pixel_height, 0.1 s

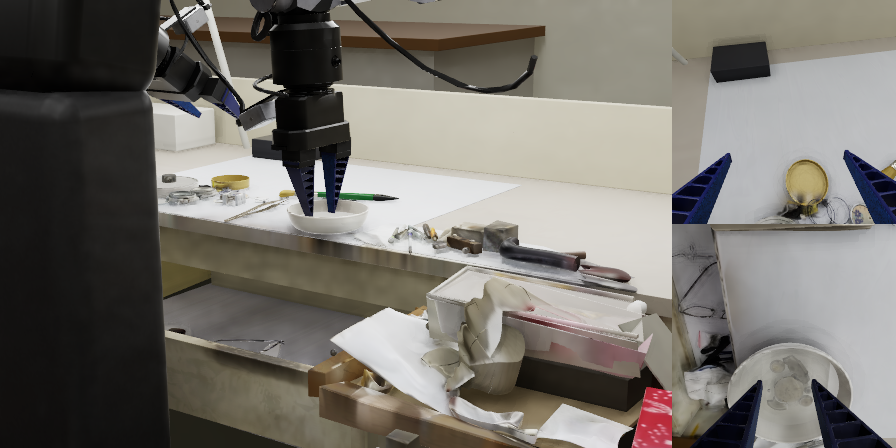R -25 312 1376, 0 100 0, 59 0 81, 45. L -180 227 1657, 58 57 58, 72 -2 -70, 103. Camera 335, 0 23 97, 100 1 0

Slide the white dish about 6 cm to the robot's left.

R310205027500500500501
